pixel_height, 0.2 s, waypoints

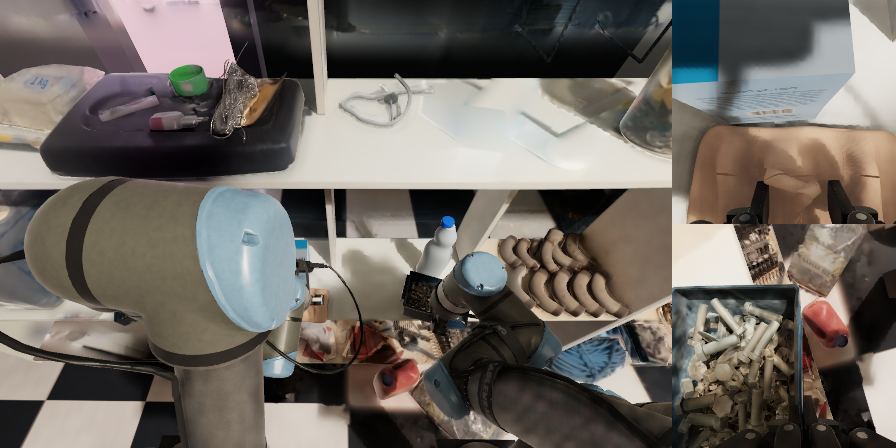R 251 757 276, 4 99 11, -31 11 -94, 4. L -101 841 350, 0 94 34, 100 0 0, 42. Camera 868, 0 80 60, 100 0 0

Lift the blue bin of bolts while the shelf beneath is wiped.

R437316113501502500496 L302301026500500500459
